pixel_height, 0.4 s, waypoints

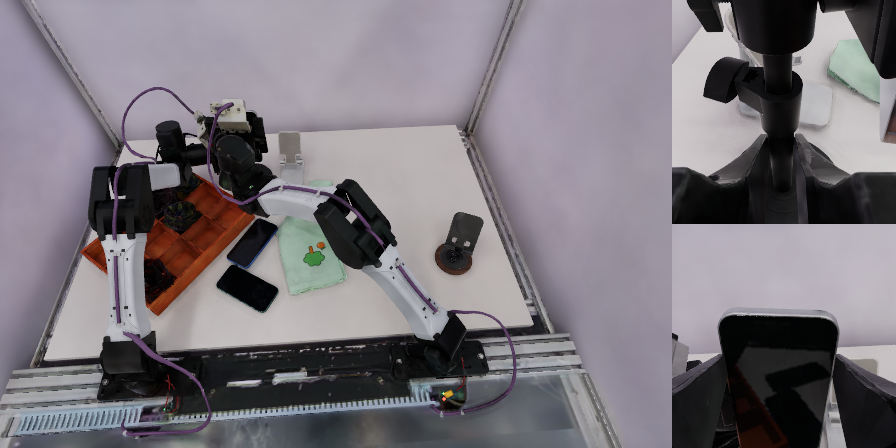R -225 588 704, -4 -13 99, 100 4 4, 71. L -253 738 748, 97 4 26, 26 0 -97, 16. Camera 835, 0 82 58, 100 0 0

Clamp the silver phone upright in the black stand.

R221128256504482508458 L253165074490501501484
